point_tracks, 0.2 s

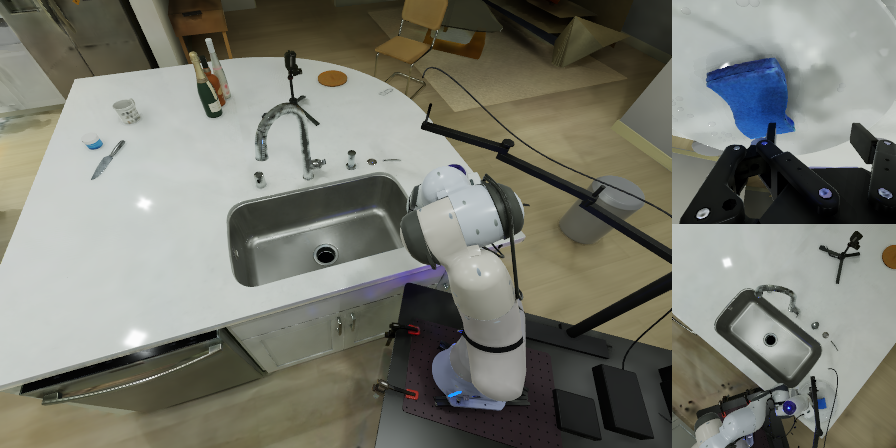R 462 -92 1213, 35 15 92, -78 -50 38, 75. Camera 978, 0 -60 -80
0: (453.3, 193.2, 1.102)
1: (464.7, 206.5, 1.195)
2: (442.5, 195.0, 1.231)

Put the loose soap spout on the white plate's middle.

0: (444.3, 188.3, 1.115)
1: (457.4, 200.7, 1.206)
2: (435.9, 189.4, 1.244)
